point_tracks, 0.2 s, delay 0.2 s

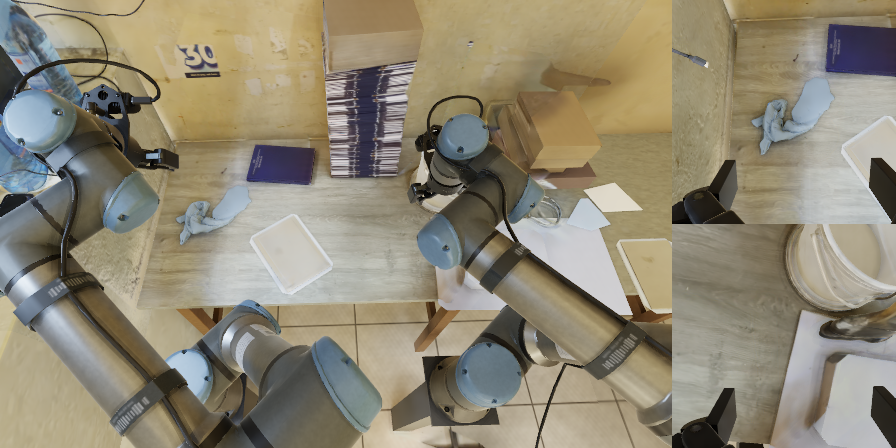R 243 -66 912, 12 24 96, 96 -27 -6, 88. L -375 -115 771, -5 3 100, 100 -2 5, 87. Camera 1024, 1 -52 -86
0: (446.1, 178.1, 0.797)
1: (416.3, 202.4, 0.915)
2: (460.5, 190.0, 0.909)
10: (118.6, 154.2, 0.651)
11: (176.7, 166.7, 0.774)
12: (122.3, 167.1, 0.769)

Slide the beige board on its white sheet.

0: (384.2, 223.1, 0.867)
1: (377.8, 243.7, 0.987)
2: (412.4, 219.2, 0.968)
